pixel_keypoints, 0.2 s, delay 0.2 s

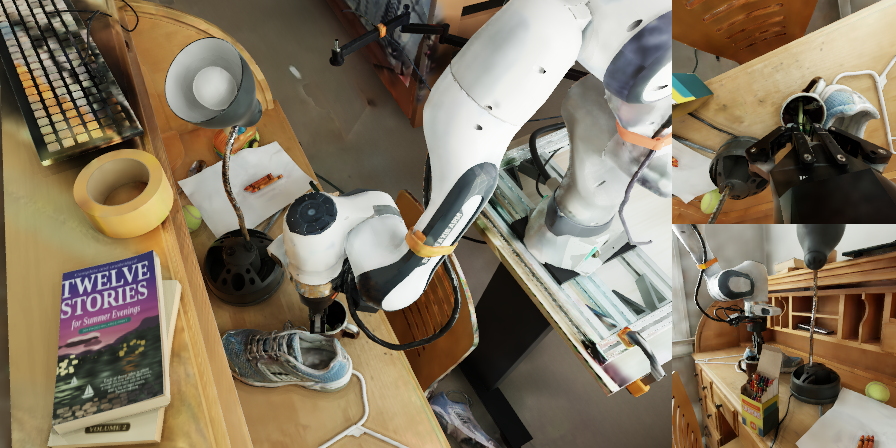R -31 174 936, 0 54 84, 0 84 -54, 13. Camera 954, 0 -56 -83

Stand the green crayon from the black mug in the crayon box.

R481596504484624504483652500
